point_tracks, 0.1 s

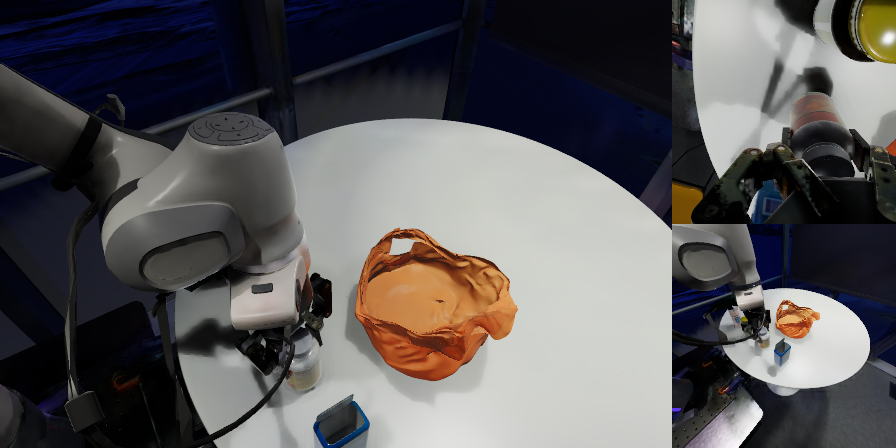R -49 176 603, 13 76 64, 66 -54 51, 57. Camera 617, 0 -69 -72
0: (280.9, 296.0, 0.526)
1: (278.4, 375.2, 0.583)
2: (318.9, 335.4, 0.623)

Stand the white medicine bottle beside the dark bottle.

0: (285.1, 300.1, 0.527)
1: (293.6, 368.4, 0.593)
2: (312.8, 349.4, 0.612)
